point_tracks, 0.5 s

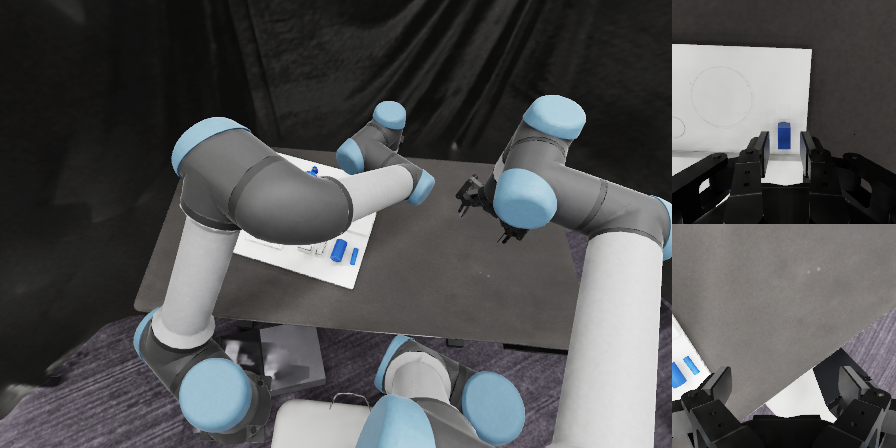R 301 3 778, -4 54 84, 72 60 -35, 85. L 117 -105 1125, -3 52 85, 96 25 -11, 26. Camera 963, 3 -52 -85
0: (506.6, 189.6, 0.677)
1: (460.9, 210.7, 0.797)
2: (504.7, 241.1, 0.760)
10: (380.6, 162.0, 1.023)
11: (382.9, 190.4, 1.123)
12: (367.7, 186.7, 1.128)

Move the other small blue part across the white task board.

0: (506.5, 189.6, 0.677)
1: (460.8, 210.7, 0.797)
2: (504.7, 241.2, 0.760)
10: (379.9, 163.7, 1.026)
11: (382.2, 191.9, 1.126)
12: (367.1, 188.3, 1.131)
